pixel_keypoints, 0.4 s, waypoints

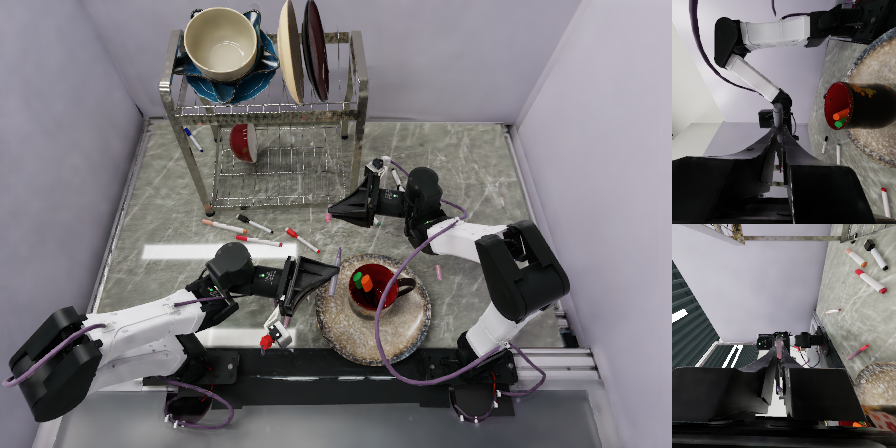R -3 -33 861, -99 -15 9, 0 53 85, 10. L -9 98 775, 98 16 -7, -2 50 87, 10. Camera 956, 2 -51 -86

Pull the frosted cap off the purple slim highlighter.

R556487502501469510501477499 L435566504495587498495581509
